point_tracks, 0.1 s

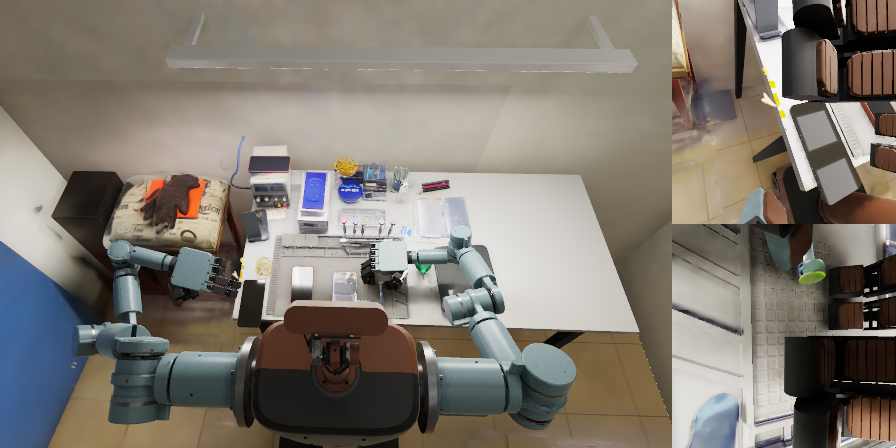R 139 194 1372, 5 67 74, 88 32 -34, 29, tips -72 -75 106, -75 -112 112, -52 -123 110, -14 -82 61, 5 -92 53. L -366 193 1238, -3 30 95, 99 -12 7, 88, tips -76 64 114, -93 162 114, -70 177 111, -12 82 61, 8 92 53. Camera 1271, -1 -54 -84
0: (378.6, 260.7, 1.283)
1: (370.9, 279.6, 1.381)
2: (384.4, 285.0, 1.364)
3: (-0.072, -0.075, 0.106)
4: (-0.075, -0.112, 0.112)
5: (-0.052, -0.123, 0.110)
6: (-0.014, -0.082, 0.061)
7: (0.005, -0.092, 0.053)
10: (203.2, 281.5, 1.124)
11: (232.4, 285.7, 1.242)
12: (196.0, 290.5, 1.235)
13: (-0.076, 0.064, 0.114)
14: (-0.093, 0.162, 0.114)
15: (-0.070, 0.177, 0.111)
16: (-0.012, 0.082, 0.061)
17: (0.008, 0.092, 0.053)

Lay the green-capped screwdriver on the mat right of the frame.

0: (378.7, 260.3, 1.283)
1: (370.1, 279.0, 1.382)
2: (385.0, 284.9, 1.363)
5: (-0.054, -0.127, 0.111)
6: (-0.014, -0.082, 0.062)
10: (203.3, 281.5, 1.124)
11: (232.8, 285.7, 1.242)
12: (195.6, 290.6, 1.235)
13: (-0.075, 0.064, 0.114)
15: (-0.070, 0.176, 0.111)
